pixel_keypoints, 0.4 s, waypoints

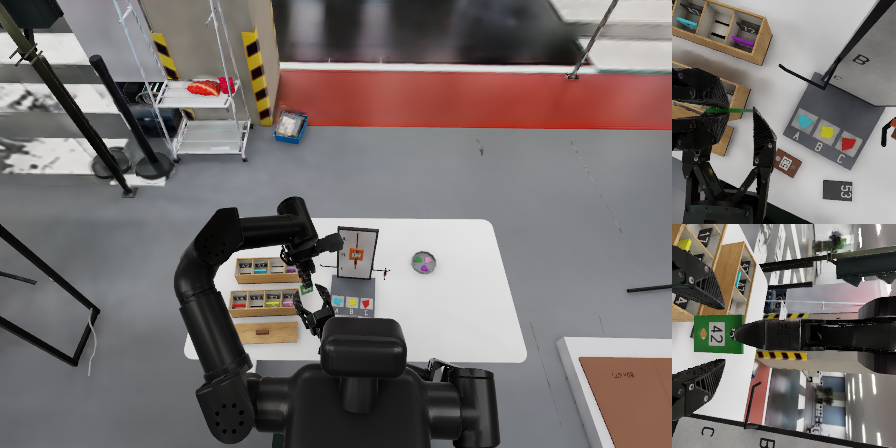R -100 217 1275, -37 -66 66, 93 -31 21, 60. L -100 197 1244, 0 59 81, 38 75 -55, 5. Camera 1324, 0 -57 -82

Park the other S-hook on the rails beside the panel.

R487646485462607486488595487 L467560503470589505469584501
